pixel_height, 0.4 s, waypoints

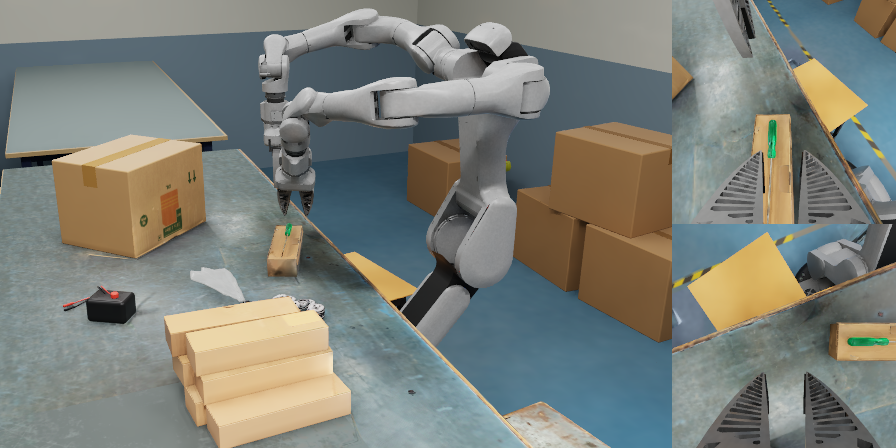R -173 678 2241, 0 100 0, -1 0 -100, 49. L -110 698 2022, -4 86 52, 100 5 -2, 49. Camera 832, 0 34 94, 100 0 0

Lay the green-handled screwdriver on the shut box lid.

done
